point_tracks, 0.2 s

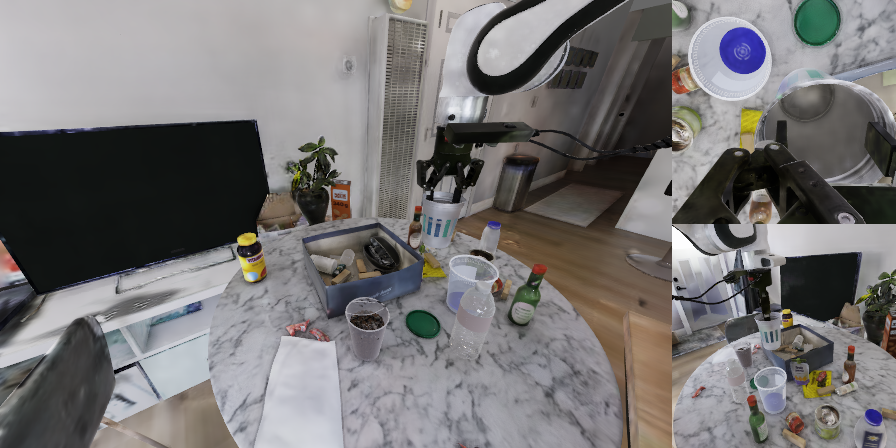R 253 -55 566, 2 89 45, -100 4 -4, 61. Camera 530, -3 -90 -44
0: (452.7, 148.4, 0.512)
1: (459.4, 200.1, 0.568)
2: (425.8, 201.5, 0.565)

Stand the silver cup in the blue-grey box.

0: (406.8, 152.5, 0.543)
1: (417.1, 200.5, 0.602)
2: (386.2, 203.3, 0.591)
